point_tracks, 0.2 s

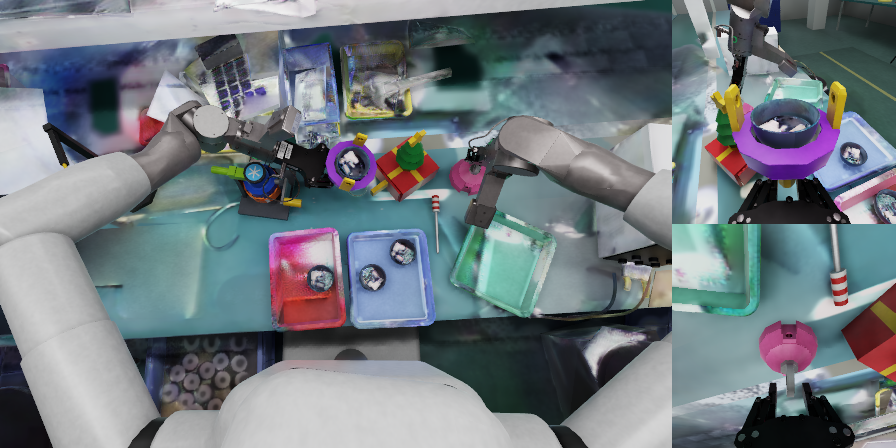R 328 -139 821, 16 -7 99, -94 -31 13, 31. L 13 -96 729, 91 32 25, -26 93 -25, 20. Camera 855, -4 -27 -96
0: (495.7, 156.5, 0.703)
1: (492.2, 166.0, 0.818)
2: (469.8, 159.4, 0.825)
10: (285.8, 153.9, 0.699)
11: (339.7, 185.1, 0.724)
12: (344.9, 167.2, 0.734)

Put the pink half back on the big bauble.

0: (494.8, 157.5, 0.707)
1: (491.4, 166.7, 0.822)
2: (469.4, 160.2, 0.829)
10: (285.8, 153.8, 0.699)
11: (341.1, 180.5, 0.726)
12: (343.6, 171.6, 0.731)
